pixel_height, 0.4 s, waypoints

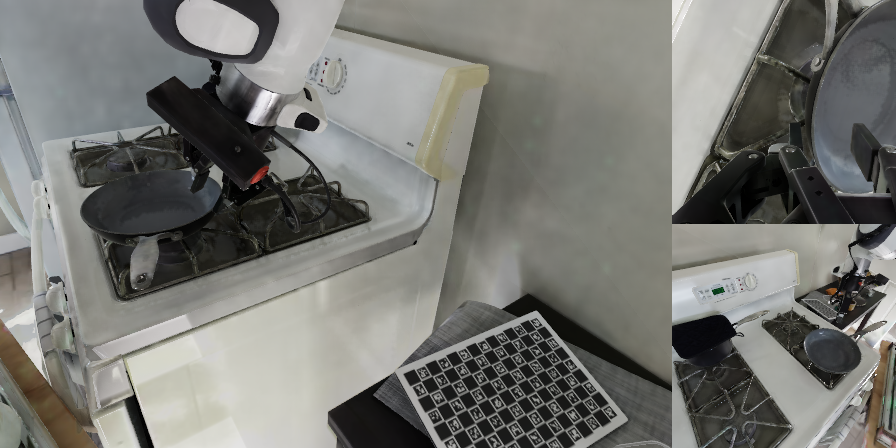R -169 294 538, -45 86 22, -77 -50 39, 39. Camera 447, 2 53 85, 100 -3 0

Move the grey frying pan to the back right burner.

R200222096500501500501
